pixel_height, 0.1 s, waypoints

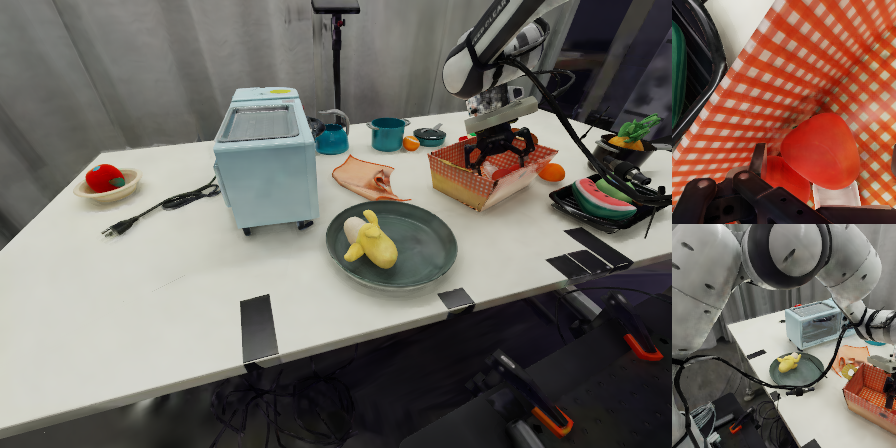R 419 352 629, 33 89 -32, -88 41 24, 89. Camera 387, -2 62 79, 100 3 0

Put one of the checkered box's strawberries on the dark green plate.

R503180029502501499459
